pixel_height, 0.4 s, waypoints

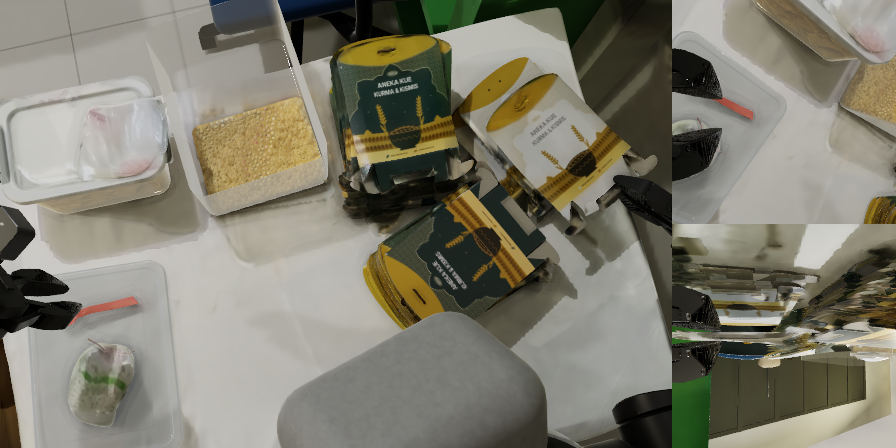R 429 1045 295, -80 6 59, -5 -100 4, 9. L -368 987 114, 36 93 12, 66 -16 -73, 29. Camera 1136, 0 98 22, 100 0 0

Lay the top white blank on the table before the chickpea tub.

R629199161502497502496 L068299149500500500502
